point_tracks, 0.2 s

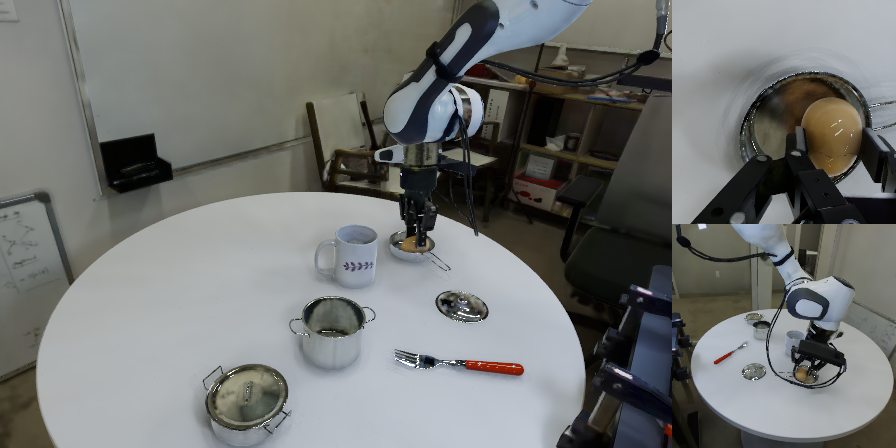R 170 36 931, 1 96 28, 30 26 -92, 43. Camera 488, 5 -89 -46
0: (417.6, 185.6, 0.898)
1: (408.7, 236.5, 0.960)
2: (422.5, 245.3, 0.902)

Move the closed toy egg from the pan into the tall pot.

0: (419.9, 178.2, 0.888)
1: (415.1, 232.8, 0.931)
2: (420.2, 235.8, 0.910)
